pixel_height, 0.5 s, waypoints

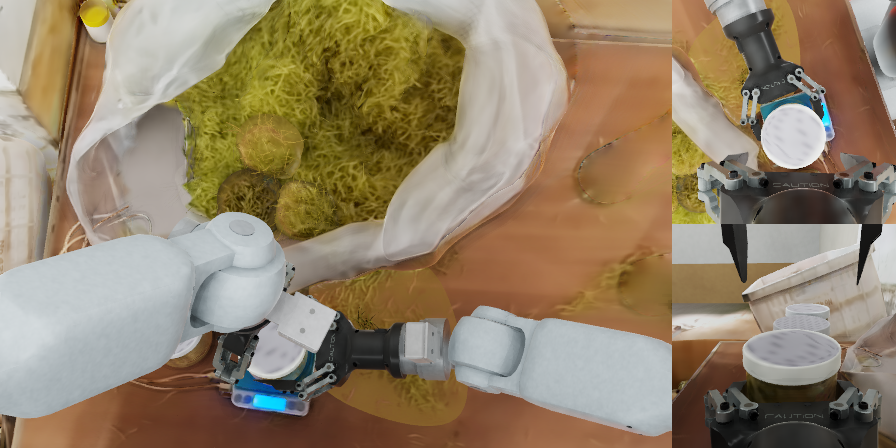R -97 1167 191, -96 27 7, 7 -1 100, 85. L -89 1062 194, 1 100 1, -43 1 -90, 101. Camera 1250, 0 96 29, 100 0 0

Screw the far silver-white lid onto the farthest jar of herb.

R260347083500500500459 L272341130499500500501
